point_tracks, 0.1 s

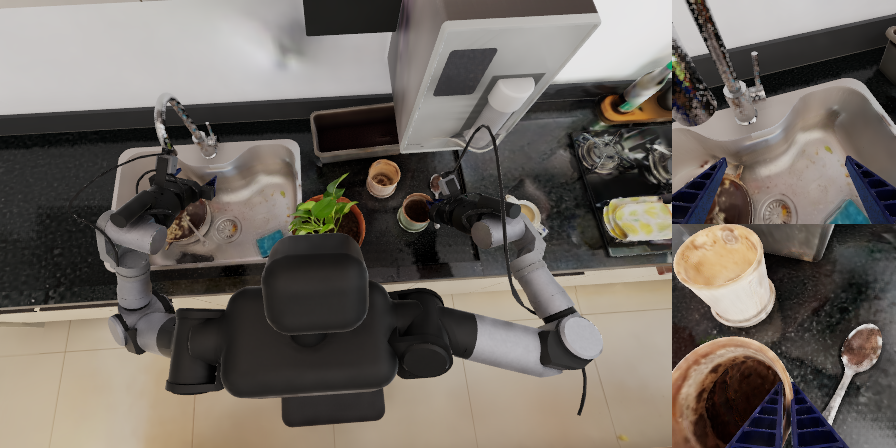R 286 -70 1040, -39 -34 86, 87 -43 22, 8. L -388 -140 946, 18 -59 78, 98 21 -6, 103. Camera 1058, 0 -31 -95
0: (456.5, 213.6, 0.937)
1: (425.7, 203.1, 1.037)
2: (433.1, 199.2, 1.043)
10: (173.0, 196.9, 0.852)
11: (217.9, 178.5, 0.943)
12: (175.8, 169.5, 0.950)

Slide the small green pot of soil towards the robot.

0: (456.2, 215.5, 0.934)
1: (426.4, 203.9, 1.034)
2: (431.8, 201.1, 1.039)
